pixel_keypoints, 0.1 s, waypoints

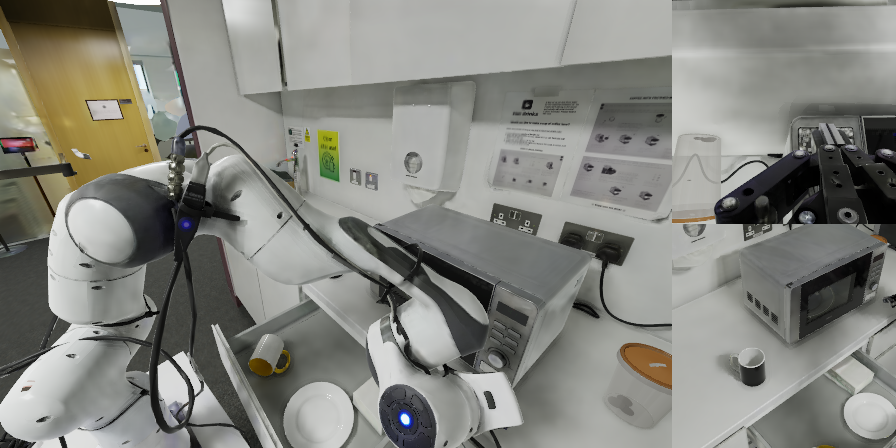R 299 336 547, 65 33 68, -61 -31 73, 0. Camera 593, -3 -91 -42

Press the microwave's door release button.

R637748554656742554649735545
